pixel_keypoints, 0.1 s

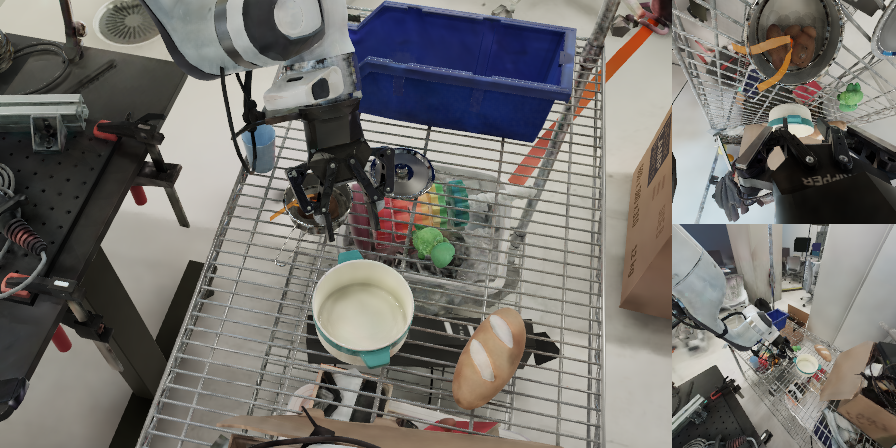R 21 6 901, 19 95 25, 96 -23 16, 53. Camera 823, 0 -56 -83

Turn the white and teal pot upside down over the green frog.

R486360495478508489530490488
